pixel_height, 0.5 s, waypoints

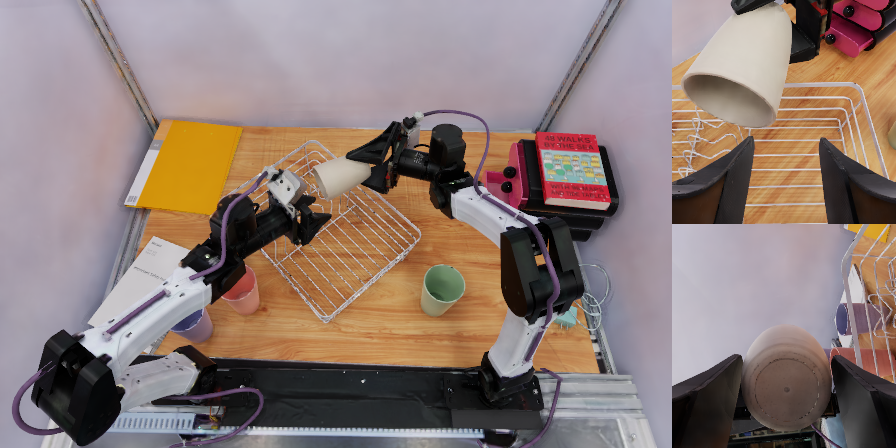R 34 703 569, -93 9 36, 10 99 1, 66. L -42 703 463, 77 12 63, 63 -1 -77, 45. Camera 974, -1 86 52, 100 1 0

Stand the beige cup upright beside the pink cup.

R358161284497500509460 L322202286507503491501
